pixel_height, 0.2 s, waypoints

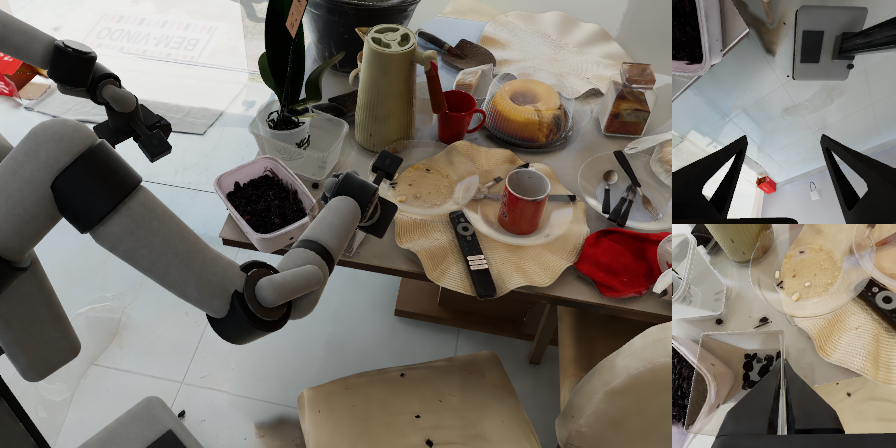R 61 913 870, 14 79 60, 88 18 -45, 3. L -368 845 943, -1 100 -1, -71 -1 -70, 89. Camera 990, 0 73 68, 100 0 0

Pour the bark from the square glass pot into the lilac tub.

R372197121502500498497
